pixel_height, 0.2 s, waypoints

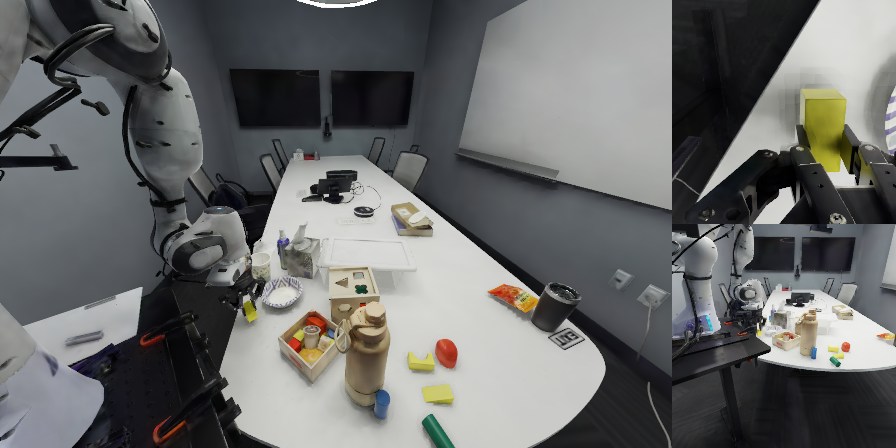R -285 546 481, 1 100 -1, 76 0 65, 29. Camera 597, 0 45 89, 100 1 0

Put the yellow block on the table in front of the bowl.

R250311032501504502471
